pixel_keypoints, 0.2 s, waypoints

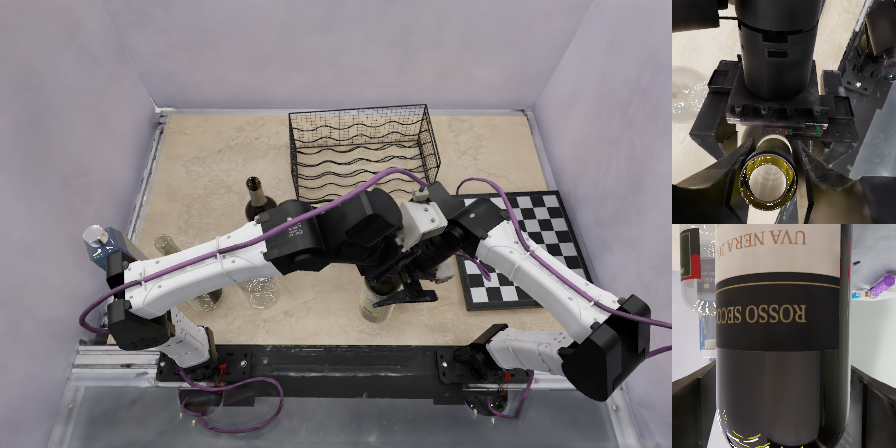R 68 109 773, -64 55 53, 31 83 -47, 87. L 96 62 705, 67 9 73, 38 81 -45, 28. Camera 949, 0 -48 -88

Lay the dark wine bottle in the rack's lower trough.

R583537500529562488542609512 L510550500557561509552546491
